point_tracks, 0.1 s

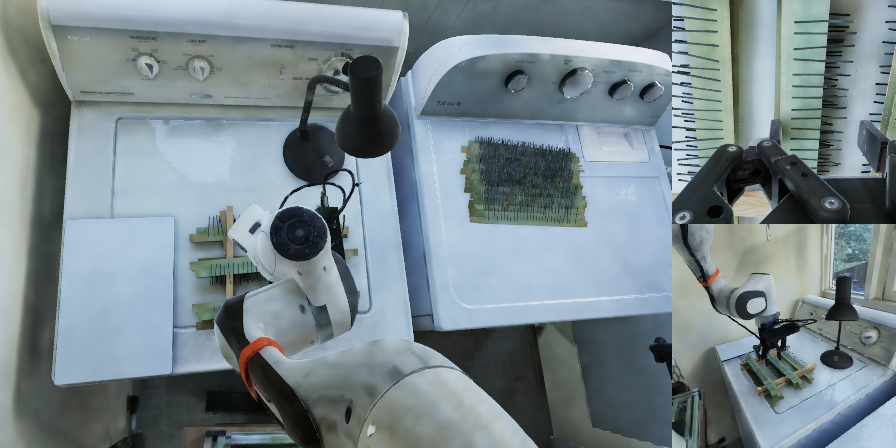R -120 88 825, -22 22 95, 12 97 -20, 62. Camera 875, 21 -25 -95
0: (280.1, 260.6, 0.711)
1: (272.4, 248.5, 0.833)
2: (276.1, 290.3, 0.816)

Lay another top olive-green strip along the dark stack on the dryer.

0: (279.1, 257.1, 0.718)
1: (272.5, 245.7, 0.840)
2: (275.5, 287.3, 0.823)
